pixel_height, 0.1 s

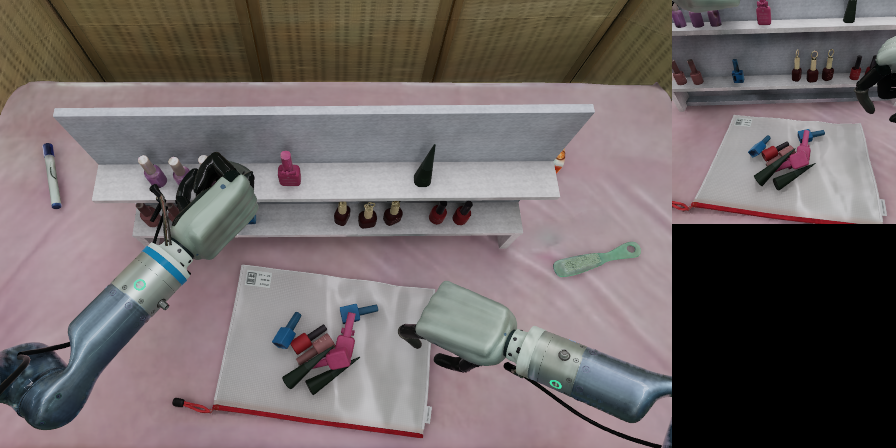R 126 695 82, -39 79 -47, -83 -8 56, 23, tips -27 96 111, -47 121 133, -43 80 86, -55 81 70, -70 83 57. L -171 579 302, -36 50 79, 91 1 41, 22, tips 5 95 115, 22 119 139, 25 80 89, 38 82 73, 54 83 61. Camera 857, 0 93 36, 100 0 0

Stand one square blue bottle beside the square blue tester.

R386340130491494501506t500500500i500500500 L206177292495501495508t500500500
